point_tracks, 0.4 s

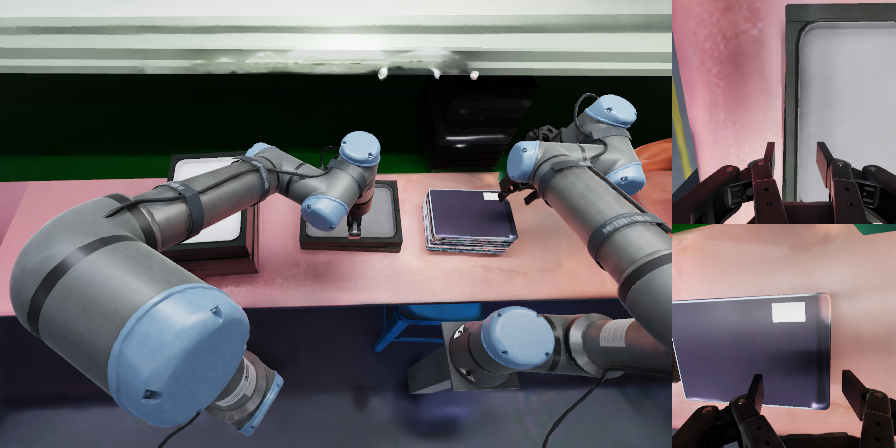R 466 -64 934, -19 48 86, 98 11 15, 71. L 43 9 931, -1 49 87, 0 -87 49, 40. Camera 943, 2 -48 -87
0: (545.3, 171.9, 0.831)
1: (497.9, 197.4, 0.927)
2: (529.1, 201.6, 0.941)
10: (355.4, 202.8, 0.826)
11: (352.4, 217.7, 0.946)
12: (352.8, 237.8, 0.916)

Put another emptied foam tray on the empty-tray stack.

0: (545.3, 172.0, 0.831)
1: (497.9, 197.4, 0.927)
2: (529.1, 201.6, 0.941)
10: (354.8, 207.8, 0.845)
11: (351.9, 222.0, 0.964)
12: (352.3, 241.6, 0.935)
